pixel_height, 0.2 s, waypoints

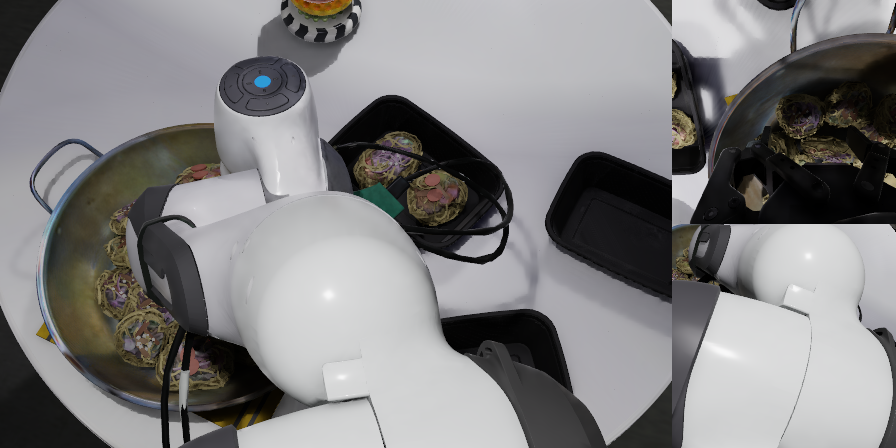R -61 1030 490, 0 100 0, -69 0 -73, 88. Camera 1105, 0 88 47, 100 0 0

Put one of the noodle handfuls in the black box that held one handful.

R280274063500500500500
